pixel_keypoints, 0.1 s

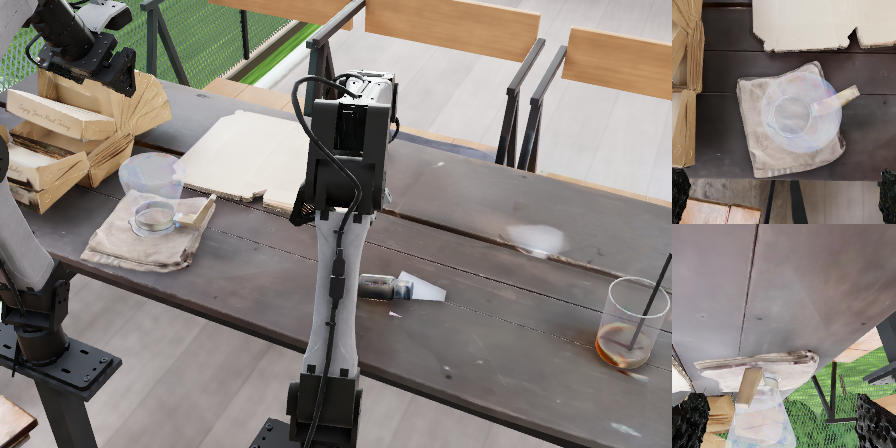R -55 -27 1269, -61 61 51, -19 51 -84, 76. L -352 -215 1187, 20 42 88, 90 28 -33, 94. Camera 877, 0 -79 -62

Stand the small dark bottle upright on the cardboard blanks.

R531406474497463479486508483 L231214500
